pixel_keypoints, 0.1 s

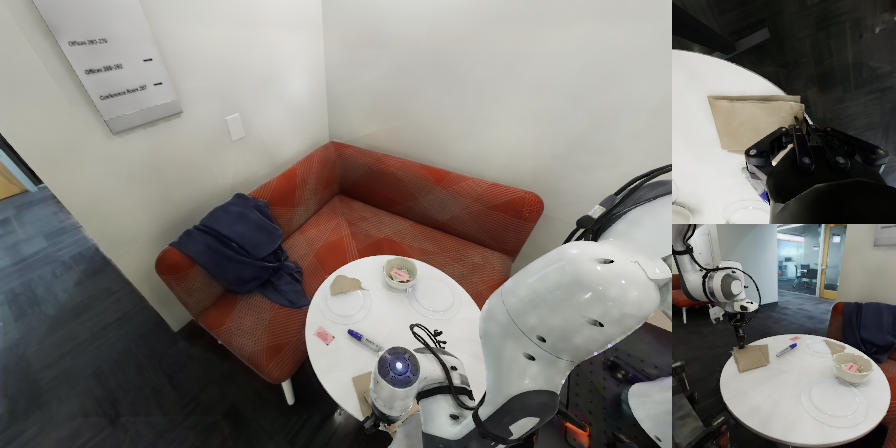R 122 499 694, 4 75 67, -84 39 -38, 9. Camera 867, -4 -75 -66

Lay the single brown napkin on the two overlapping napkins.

R551768500550785497545793502
